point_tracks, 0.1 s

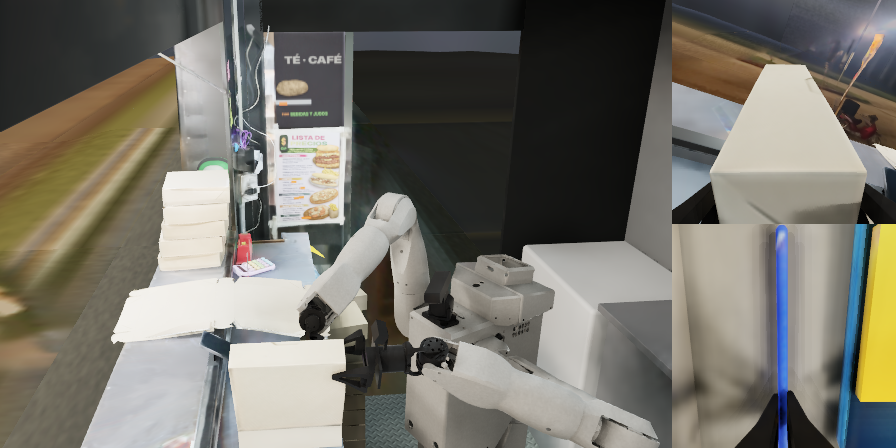R -56 443 1589, 3 99 14, -100 4 -9, 5. L 0 292 1305, -100 3 -9, -9 -64 76, 71. Base. Head -52 9. Camera 980, 0 -94 -34
0: (312.8, 351.2, 1.572)
1: (319.3, 395.5, 1.590)
2: (309.6, 396.2, 1.588)
10: (391.8, 359.0, 1.316)
11: (334.0, 344.9, 1.340)
12: (337.8, 379.9, 1.270)
base: (0.000, 0.000, 0.000)
head: (-0.910, 0.158)

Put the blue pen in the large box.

0: (312.6, 350.7, 1.571)
1: (318.1, 395.2, 1.589)
2: (310.4, 395.7, 1.587)
10: (391.8, 359.0, 1.316)
11: (334.0, 344.8, 1.340)
12: (337.8, 380.0, 1.270)
head: (-0.910, 0.160)
